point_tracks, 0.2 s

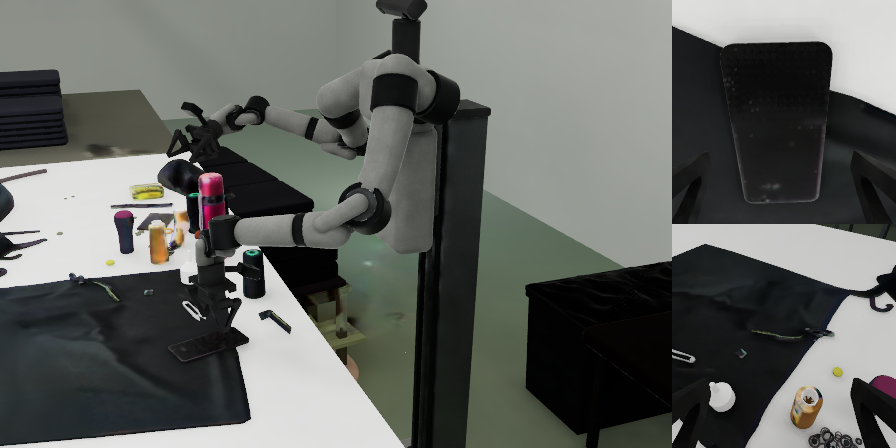R -406 -178 2039, -58 63 -51, -77 -22 60, 89. L -259 203 1655, 1 94 34, 57 27 -77, 89. Base. Camera 824, 0 -94 -34
0: (211.9, 130.2, 2.101)
1: (195.4, 159.8, 2.007)
2: (168.4, 152.9, 2.072)
10: (211.1, 267.2, 1.614)
11: (226.4, 328.7, 1.612)
12: (203.2, 310.0, 1.697)
base: (0.000, 0.000, 0.000)

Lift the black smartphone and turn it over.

0: (211.9, 130.2, 2.101)
1: (195.4, 159.8, 2.006)
2: (168.4, 152.9, 2.072)
10: (210.7, 268.2, 1.614)
11: (225.7, 329.9, 1.611)
12: (202.5, 311.4, 1.695)
